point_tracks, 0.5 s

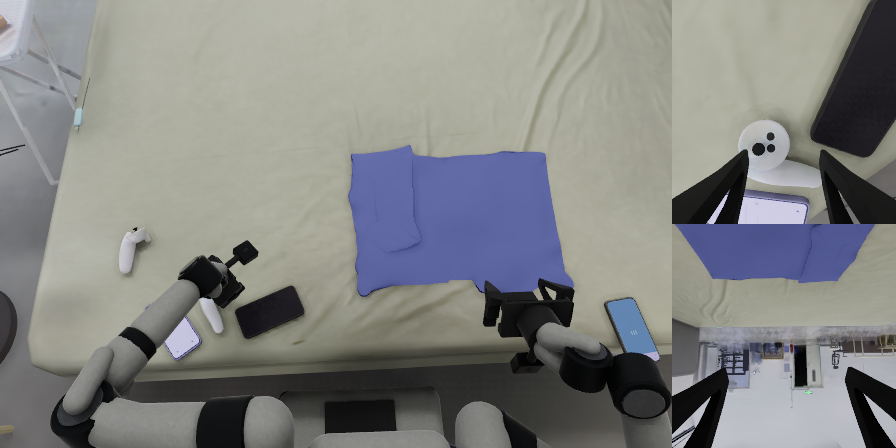R 304 106 809, -2 -46 89, -100 4 0, 89. L -256 150 1125, 8 30 95, 69 67 -27, 54. Camera 1167, -2 -42 -91
0: (543.6, 333.0, 0.703)
1: (546.8, 285.1, 0.809)
2: (482.6, 287.8, 0.809)
10: (211.2, 277.3, 1.011)
11: (237.8, 298.5, 1.115)
12: (218.2, 276.4, 1.135)

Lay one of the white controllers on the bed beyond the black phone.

0: (543.6, 333.0, 0.703)
1: (546.7, 285.1, 0.809)
2: (482.7, 287.8, 0.809)
10: (174.7, 274.3, 1.018)
11: (209.5, 284.5, 1.130)
12: (184.7, 267.4, 1.143)
